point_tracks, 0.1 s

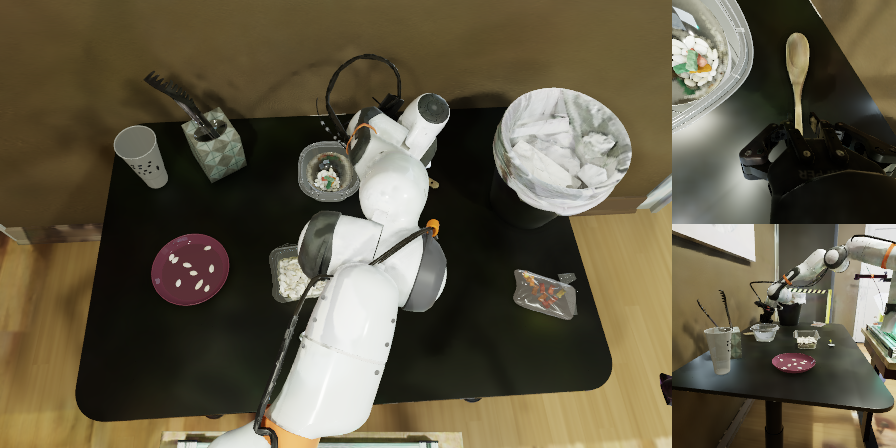R 150 -187 1329, -14 13 98, 59 -78 19, 36. Camera 1137, 0 -45 -89
0: (404.0, 141.5, 1.212)
1: (385.7, 162.5, 1.324)
2: (397.7, 146.8, 1.335)

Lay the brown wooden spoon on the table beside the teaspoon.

0: (403.5, 142.6, 1.221)
1: (385.5, 163.2, 1.333)
2: (397.2, 147.3, 1.344)
